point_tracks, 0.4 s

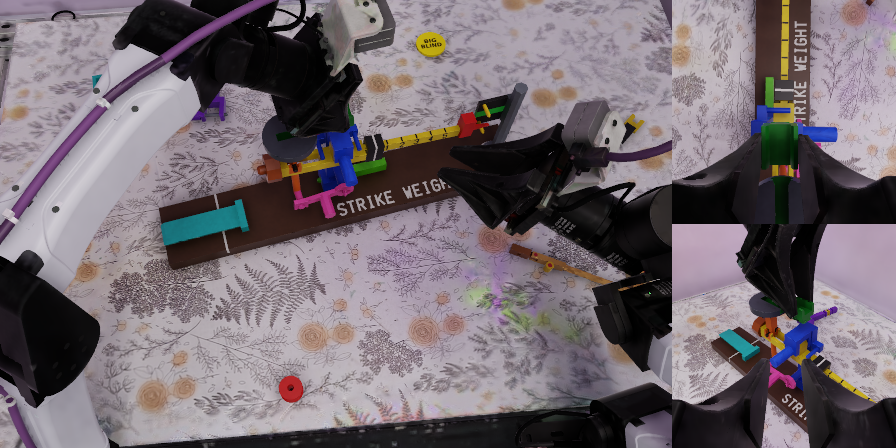R 124 -62 632, -85 -52 6, 50 -79 36, 26. L 4 -130 706, 73 7 68, 28 88 -39, 24. Camera 813, -1 -42 -91
0: (561.3, 223.6, 0.624)
1: (448.1, 179.8, 0.623)
2: (467.4, 146.1, 0.640)
10: (252.8, 86.0, 0.624)
11: (344.9, 125.5, 0.697)
12: (333.8, 94.1, 0.714)

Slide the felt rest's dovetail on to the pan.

0: (561.2, 223.7, 0.624)
1: (448.0, 180.0, 0.623)
2: (467.4, 146.2, 0.640)
10: (242.7, 88.6, 0.621)
11: (332.7, 118.7, 0.699)
12: (327.6, 104.6, 0.707)
